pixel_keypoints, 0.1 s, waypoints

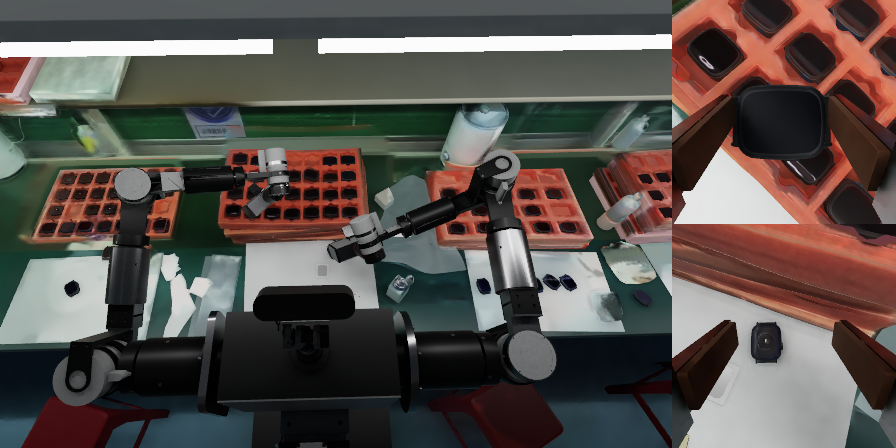R 27 50 1275, -25 -11 96, 92 -34 20, 56. L -254 -73 1271, -37 4 93, 69 -65 31, 52. Camera 1271, 1 -49 -87

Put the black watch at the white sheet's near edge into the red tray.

R509548543491541542511532538 L437434531443431528425441536
